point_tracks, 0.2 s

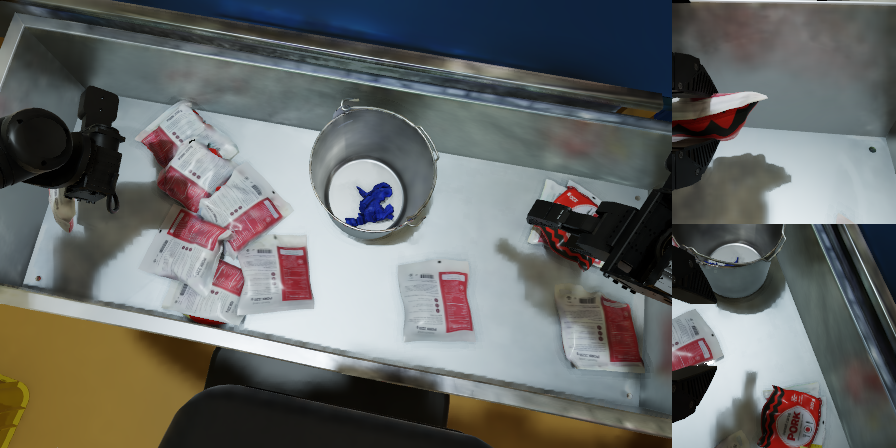R 303 5 671, -9 -10 99, 86 50 13, 60. L -484 -79 865, -67 8 73, 73 21 65, 36. Camera 991, 0 -24 -97
0: (611.5, 238.6, 0.552)
1: (531.5, 213.0, 0.666)
2: (577.5, 241.8, 0.676)
10: (84.8, 168.5, 0.777)
11: (81.7, 183.8, 0.883)
12: (47.6, 175.4, 0.847)

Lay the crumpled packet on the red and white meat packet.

0: (609.9, 243.1, 0.552)
1: (528.2, 214.2, 0.664)
2: (572.3, 244.4, 0.677)
10: (83.1, 161.3, 0.748)
11: (86.1, 177.8, 0.858)
12: (58.3, 172.4, 0.833)
